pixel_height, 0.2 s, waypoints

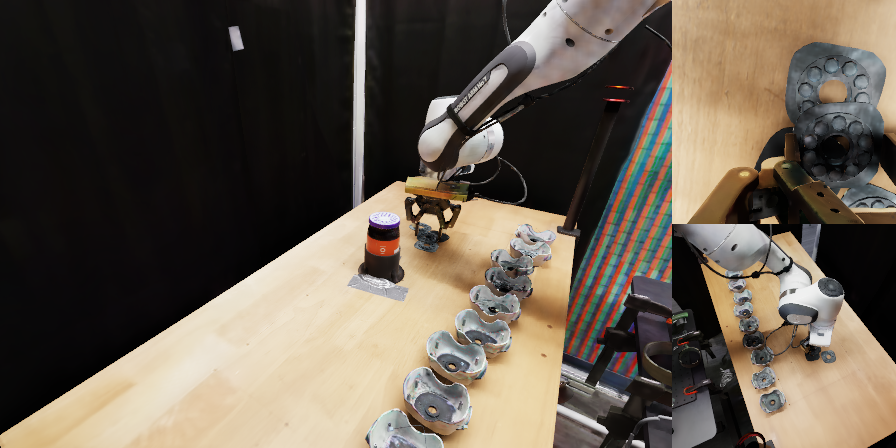R 245 426 768, 0 100 0, -92 0 39, 56. Camera 442, 0 46 89, 100 0 0

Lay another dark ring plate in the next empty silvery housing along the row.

R429235017500500499484
